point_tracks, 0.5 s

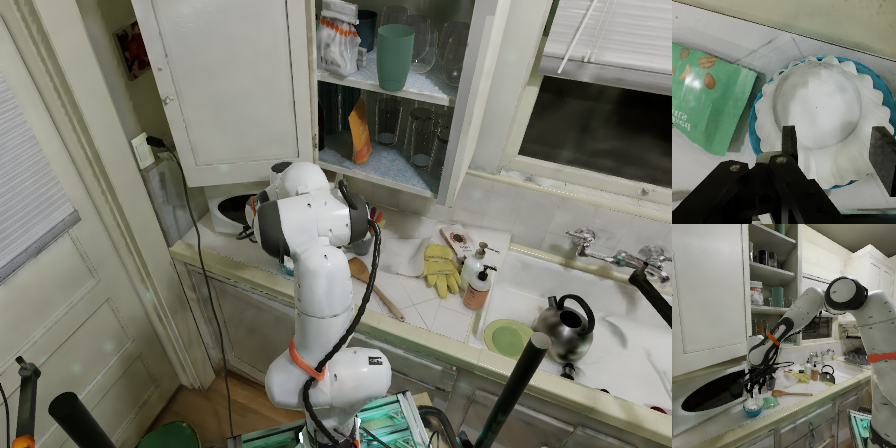R -140 81 1481, 2 70 72, -98 -12 15, 46. Camera 1193, 0 -73 -68
0: (290.7, 223.2, 1.395)
1: (303.7, 249.6, 1.476)
2: (284.4, 247.0, 1.486)

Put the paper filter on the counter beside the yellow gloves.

0: (292.6, 221.1, 1.423)
1: (305.1, 247.0, 1.505)
2: (286.5, 243.6, 1.516)
